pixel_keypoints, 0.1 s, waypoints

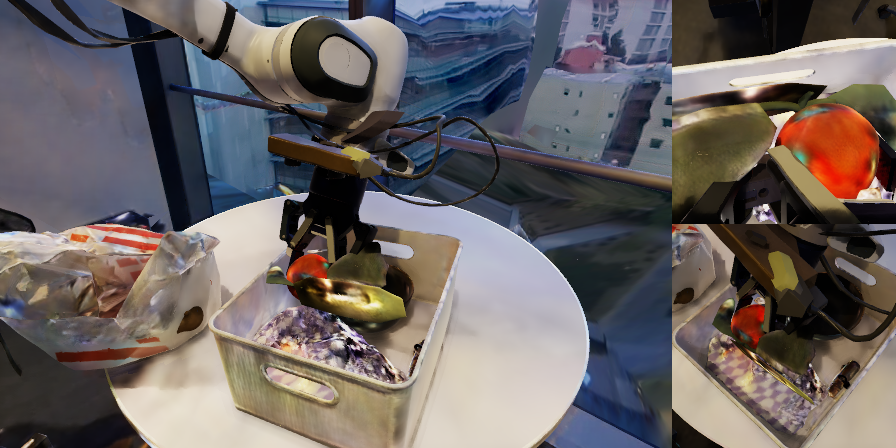R -35 75 575, -28 96 8, -83 -29 48, 55. Camera 544, -2 -89 -46

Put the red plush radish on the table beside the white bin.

R519452498504583515484569482
